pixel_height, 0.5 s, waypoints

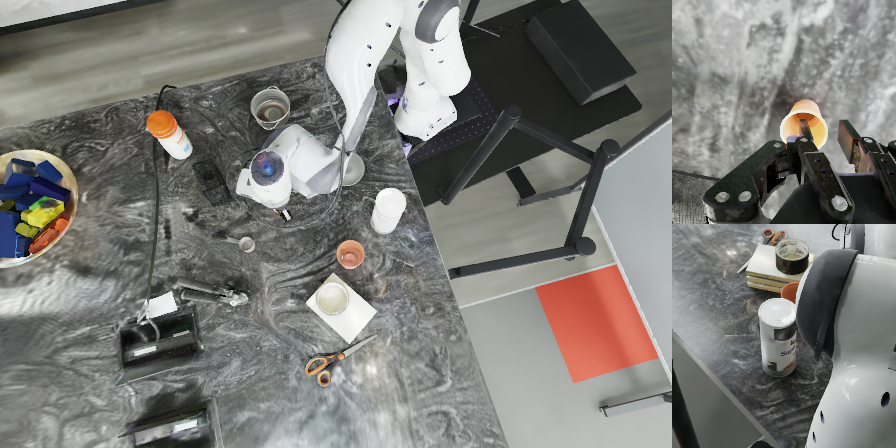R -165 1100 390, -7 99 11, 52 13 -85, 30. Camera 1160, 0 96 29, 100 0 0

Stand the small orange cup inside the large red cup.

R279206059500500499473
